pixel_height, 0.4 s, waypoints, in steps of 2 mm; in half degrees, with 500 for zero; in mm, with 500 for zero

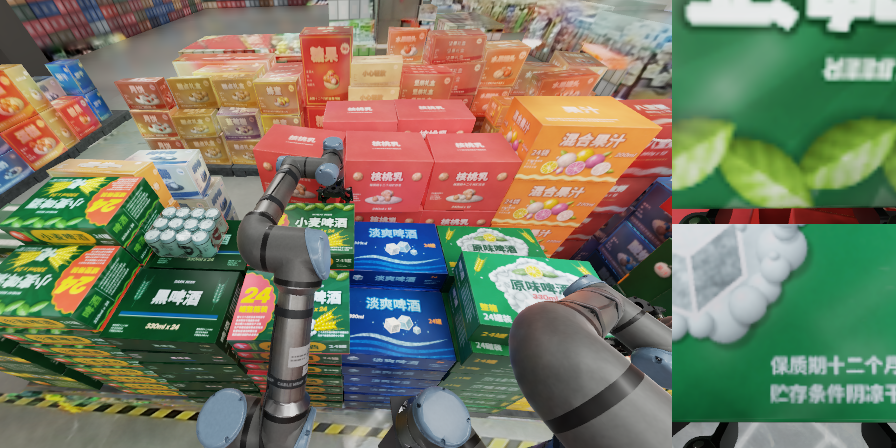R 710 797 274, 2 98 20, 99 1 -14, 87. L -22 787 894, 1 100 2, -100 1 6, 87. Camera 1865, -2 71 71, 100 3 0

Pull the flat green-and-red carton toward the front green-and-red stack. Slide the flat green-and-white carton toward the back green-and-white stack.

R599348537500500500501 L336207539500500500501
